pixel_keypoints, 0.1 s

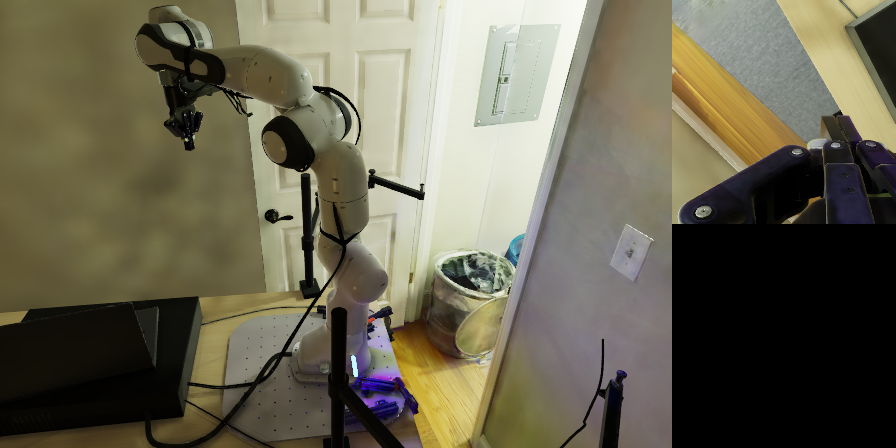R -410 -220 1221, 3 88 47, -43 44 -79, 0. Camera 954, 0 -86 -52

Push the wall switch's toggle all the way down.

R376310563385370560380373562
